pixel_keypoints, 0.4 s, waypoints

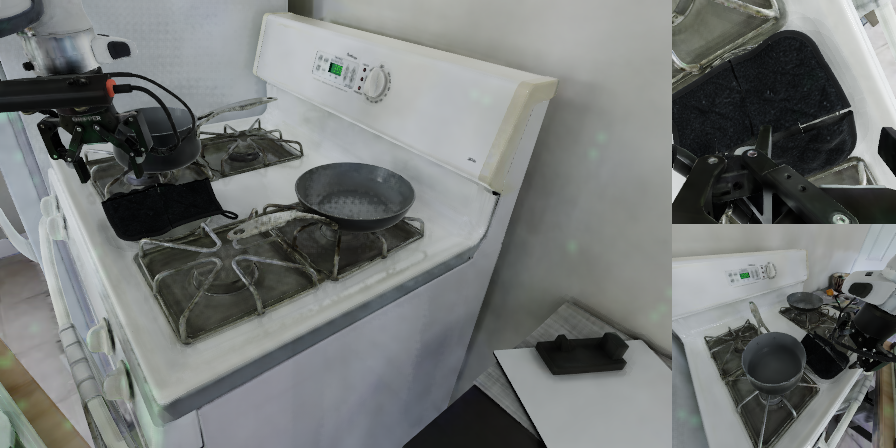R -357 -75 670, 4 82 57, -99 10 -6, 80. Camera 420, 6 -84 -55

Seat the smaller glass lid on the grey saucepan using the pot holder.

R285310528324435474287407563
